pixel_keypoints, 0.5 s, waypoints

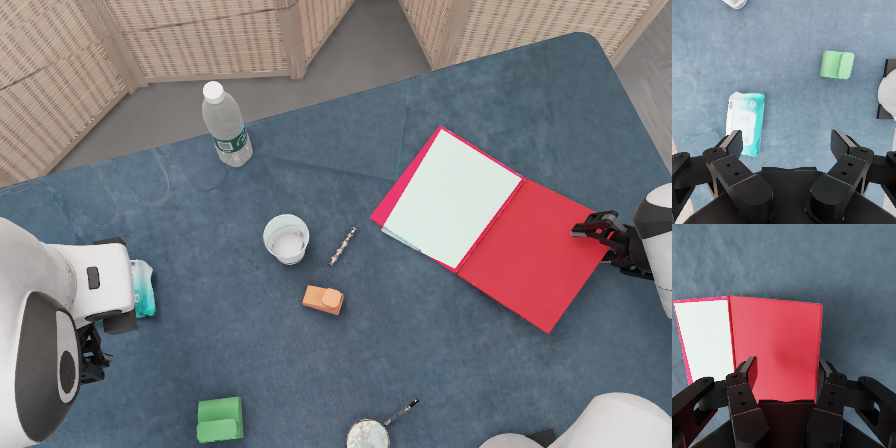R 420 32 1013, -39 -2 92, 68 67 30, 55. L -283 116 732, -3 30 95, 23 93 -28, 85. Camera 1050, 0 -31 -95

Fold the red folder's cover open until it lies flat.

R811552536739524533762563531
